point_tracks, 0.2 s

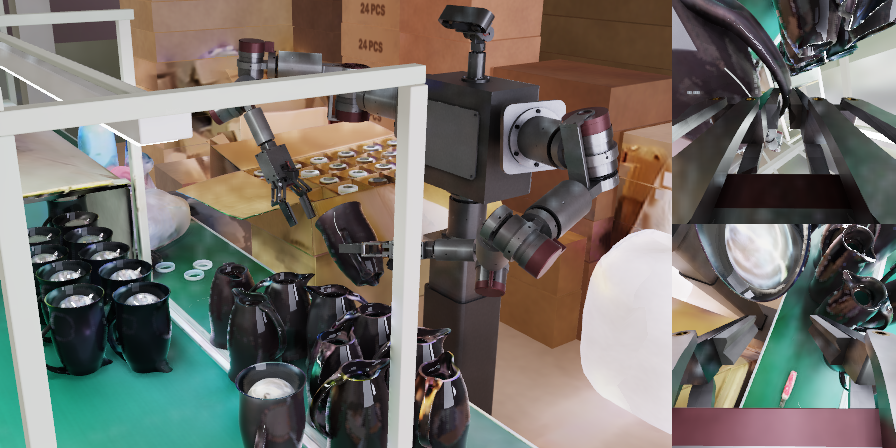R -86 -11 1992, 42 91 -1, -59 27 -76, 62. L 27 57 1839, -92 0 40, -40 3 -91, 9. Camera 936, 0 -94 -34
0: (282.9, 177.5, 1.993)
1: (312.3, 215.7, 2.024)
2: (292.6, 224.0, 1.961)
10: (395.2, 248.9, 1.791)
11: (345.0, 248.4, 1.826)
12: (349.8, 247.7, 1.852)

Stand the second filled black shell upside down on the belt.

0: (284.1, 162.3, 2.002)
1: (312.5, 201.6, 2.016)
2: (291.1, 207.7, 1.965)
10: (391.5, 238.4, 1.772)
11: (342.1, 237.6, 1.814)
12: (345.5, 235.1, 1.832)
